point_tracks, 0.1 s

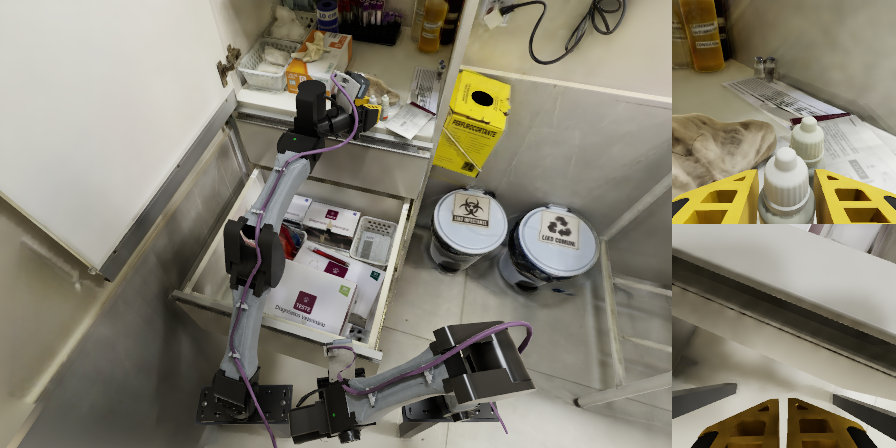R 11 332 814, -5 -6 100, 99 -12 5, 0. L 88 -277 851, 83 -43 37, 56 67 -49, 24. Camera 590, -2 -56 -83
0: (345.0, 400.7, 0.694)
1: (336.5, 372.3, 0.813)
2: (345.3, 371.1, 0.814)
10: (330.8, 122.4, 0.807)
11: (379.0, 110.8, 0.840)
12: (367.6, 101.2, 0.862)

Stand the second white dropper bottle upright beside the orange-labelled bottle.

0: (345.1, 400.6, 0.694)
1: (336.6, 372.3, 0.813)
2: (345.4, 371.0, 0.814)
10: (330.8, 122.1, 0.806)
11: (380.4, 111.6, 0.837)
12: (366.3, 99.9, 0.863)
